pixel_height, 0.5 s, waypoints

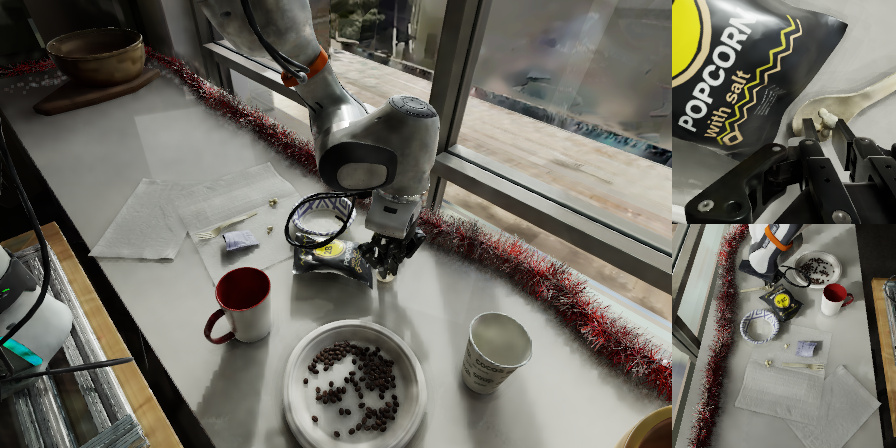R 109 566 487, 0 100 0, 92 0 39, 19. Camera 593, 1 67 74, 100 -1 0

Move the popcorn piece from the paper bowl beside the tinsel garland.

R388270026500500500509
